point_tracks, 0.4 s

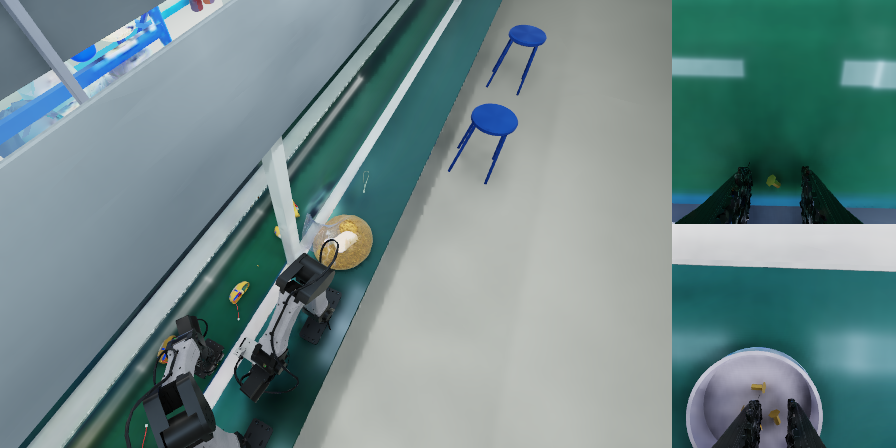R -233 443 1053, -34 34 88, 45 -76 46, 15. L -396 455 1066, 0 55 83, 44 -75 49, 27. Camera 1147, 0 -54 -84
0: (269.4, 362.7, 0.947)
1: (260.6, 366.6, 1.045)
2: (266.6, 356.2, 1.061)
10: (201.9, 355.5, 0.966)
11: (219.1, 356.6, 1.077)
12: (210.2, 370.3, 1.054)

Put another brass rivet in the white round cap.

0: (269.6, 362.9, 0.947)
1: (261.0, 367.0, 1.044)
2: (266.8, 356.8, 1.060)
10: (203.0, 356.5, 0.968)
11: (220.1, 357.6, 1.080)
12: (210.9, 371.6, 1.056)
